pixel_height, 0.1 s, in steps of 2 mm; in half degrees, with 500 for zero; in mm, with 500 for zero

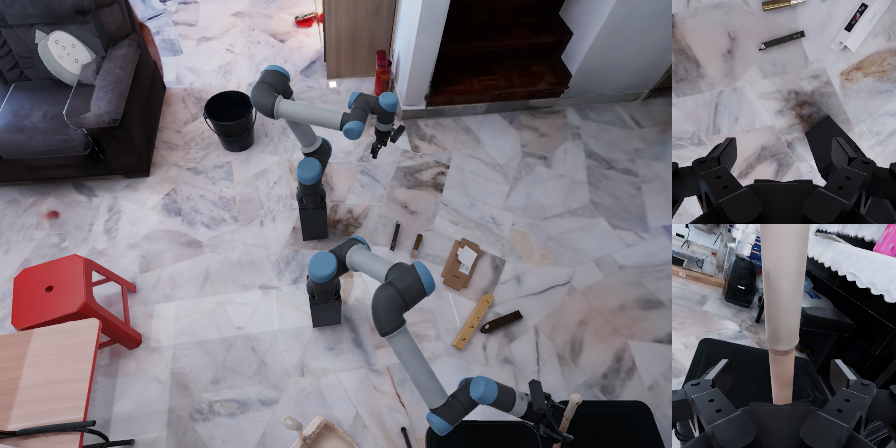R 695 1360 154, 92 26 -29, -19 -36 -91, 85. L 197 1369 1266, -4 100 -1, -53 -3 -84, 85. Camera 1971, 0 84 54, 100 0 0

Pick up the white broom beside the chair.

R566423306500500500500 L380151301
